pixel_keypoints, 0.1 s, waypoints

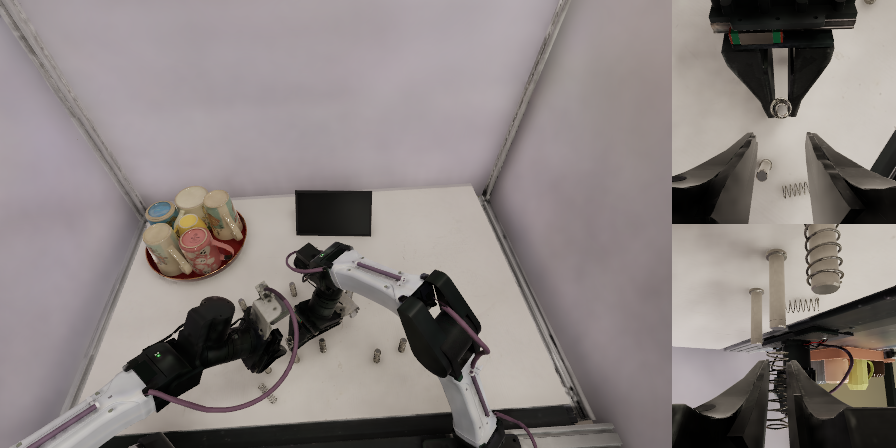R -91 266 795, -34 82 46, 63 56 -54, 14. L -122 248 741, 67 3 75, 60 57 -56, 36. Camera 859, -3 -66 -75

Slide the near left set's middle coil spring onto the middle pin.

R476619497457672491462682500 L400691505458682503442650506
